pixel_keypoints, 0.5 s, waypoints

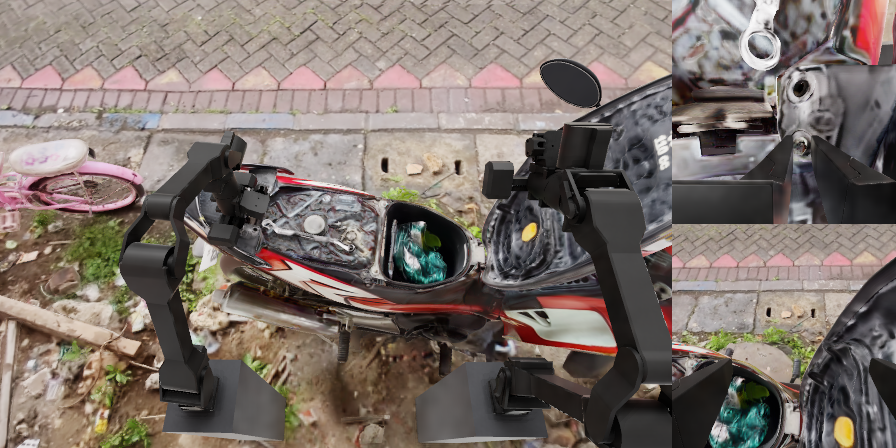R 348 -96 731, 4 -33 94, 100 1 -4, 86. L -231 1 952, 2 52 85, -16 84 -51, 9. Camera 881, -2 -50 -87

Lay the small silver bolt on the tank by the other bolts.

R718447500658423500716423500 L387437441409486452411475447
